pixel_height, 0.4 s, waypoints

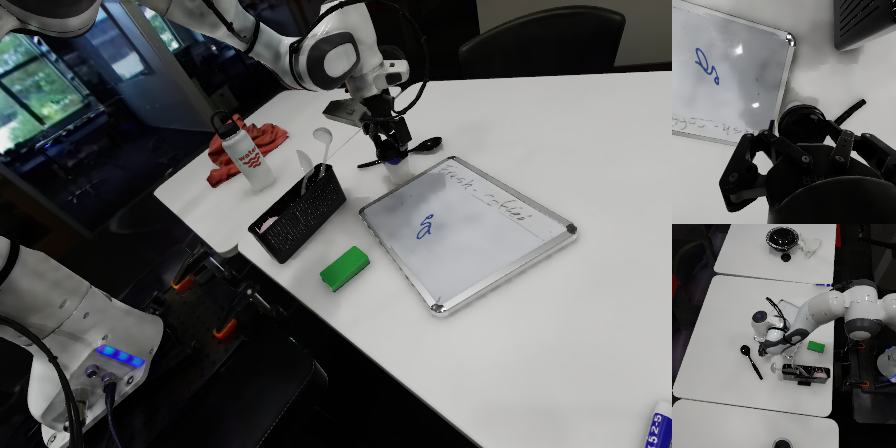R -31 426 716, -1 100 -1, -55 1 83, 88. Camera 508, -26 61 75, 92 39 0

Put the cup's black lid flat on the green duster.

R392154081501501499492
